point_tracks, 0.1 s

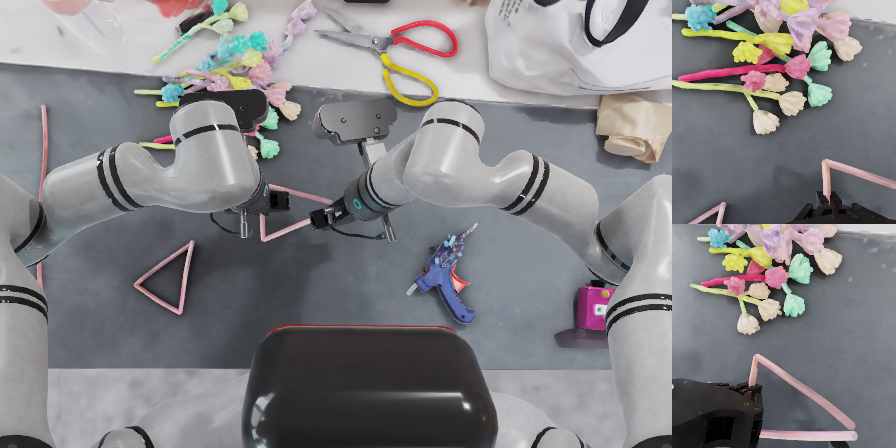R -13 -1 788, -36 22 91, 89 -21 40, 0. L -108 -21 784, 0 14 99, 100 -5 0, 6. Camera 854, 0 -13 -99
0: (359.9, 202.6, 0.679)
1: (321.1, 225.1, 0.784)
2: (333.4, 222.2, 0.792)
10: (247.8, 193.3, 0.665)
11: (270.5, 208.8, 0.784)
12: (252.5, 209.7, 0.784)

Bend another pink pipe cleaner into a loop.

0: (357.1, 198.2, 0.679)
1: (318.9, 222.8, 0.783)
2: (331.2, 219.7, 0.791)
10: (247.8, 193.3, 0.665)
11: (267.7, 209.4, 0.784)
12: (253.9, 209.2, 0.784)
